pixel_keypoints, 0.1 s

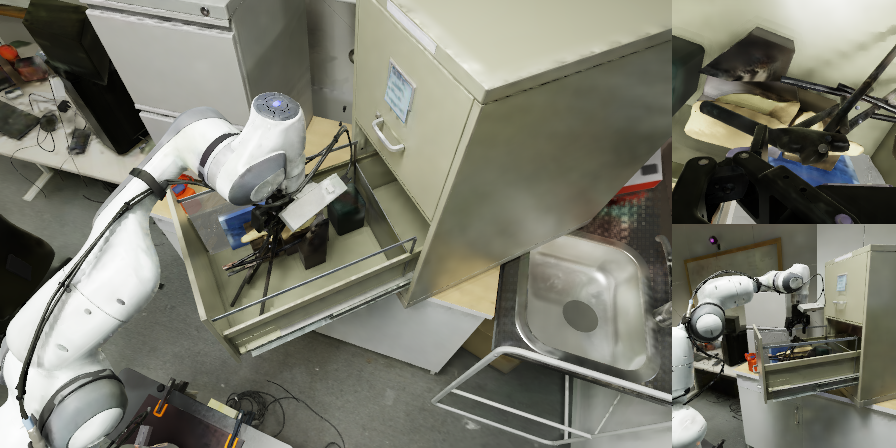R -116 -8 874, -8 49 87, -71 58 -39, 90. Camera 1099, -1 -56 -83

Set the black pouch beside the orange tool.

R464463517481483513447523521
